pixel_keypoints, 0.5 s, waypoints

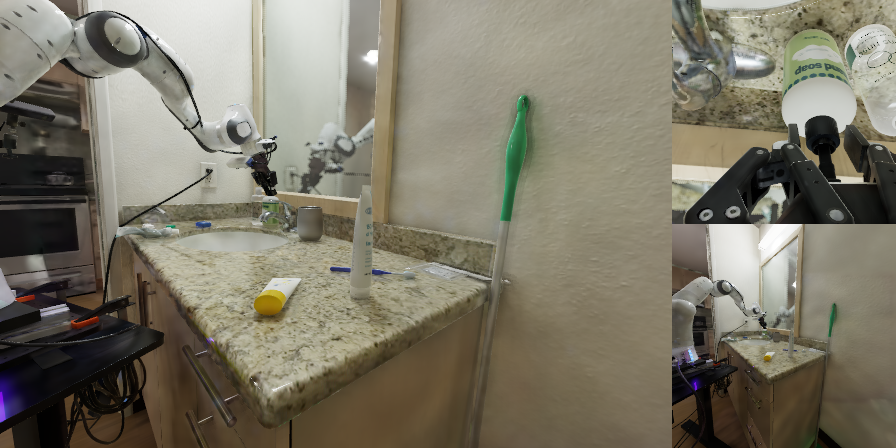R -268 -130 1194, 26 86 44, -74 -12 66, 44. Camera 201, 3 -99 -15

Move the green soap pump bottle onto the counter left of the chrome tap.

R423404493440447489429446496
